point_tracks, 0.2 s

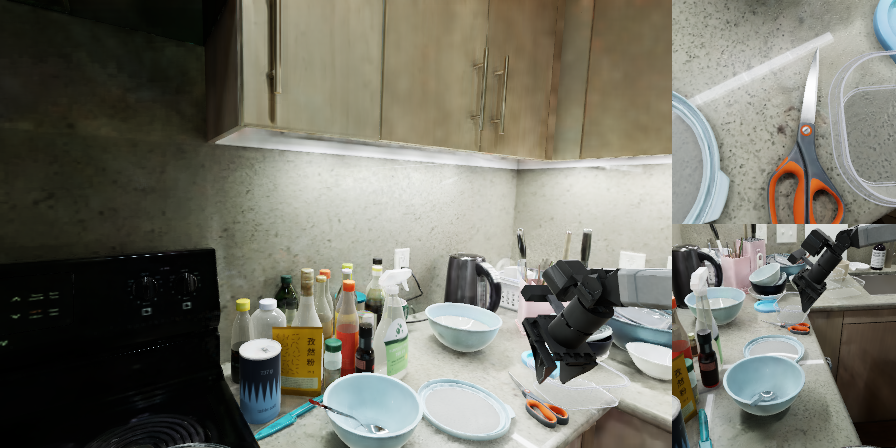R 436 312 656, -7 75 66, 100 3 7, 47. Camera 475, 2 -99 -11
0: (587.0, 349.2, 0.578)
1: (537.0, 379.0, 0.654)
2: (568.4, 378.8, 0.659)

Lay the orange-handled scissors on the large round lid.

0: (588.5, 360.9, 0.584)
1: (543.2, 394.4, 0.653)
2: (575.4, 394.3, 0.656)
